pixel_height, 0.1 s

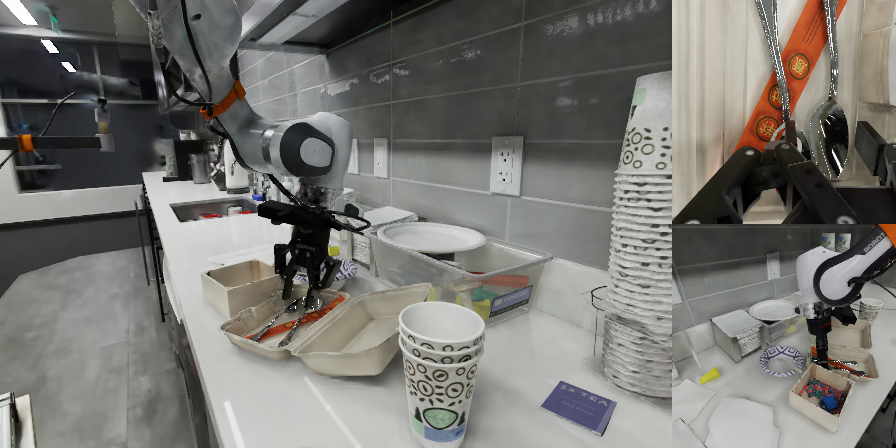R -84 305 682, -24 96 -16, -87 -14 47, 48. Camera 337, -1 23 97, 100 3 0

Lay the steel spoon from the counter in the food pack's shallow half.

R296276079500500500540
